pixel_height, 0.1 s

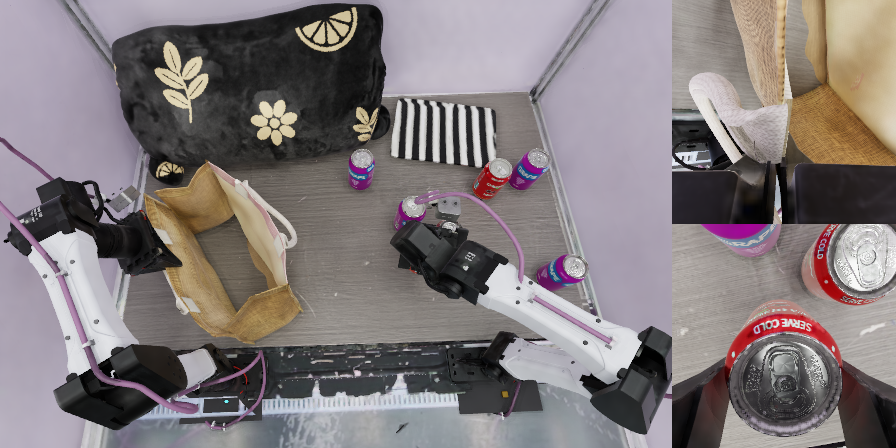R 183 778 233, 11 80 60, 99 -1 -17, 66. L -328 699 199, 31 92 25, 84 -38 39, 3. Camera 910, -1 93 37, 100 2 0

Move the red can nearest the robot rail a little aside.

R424259104499500499483 L173260211501499501497
